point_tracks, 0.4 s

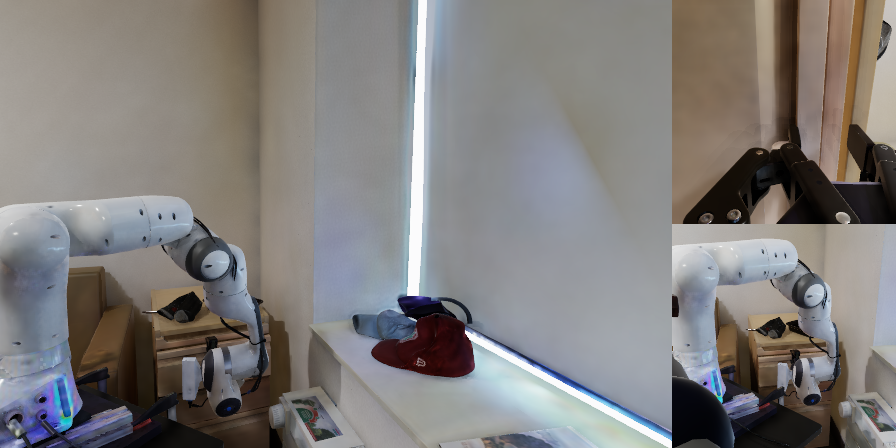R -442 423 1410, -43 -22 87, 8 -97 -21, 46. Camera 525, 2 -99 -12
0: (214.6, 364.0, 1.305)
1: (208.5, 354.6, 1.417)
2: (208.8, 337.1, 1.403)

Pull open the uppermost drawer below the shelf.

0: (218.7, 367.9, 1.221)
1: (212.0, 355.1, 1.333)
2: (212.3, 337.2, 1.315)
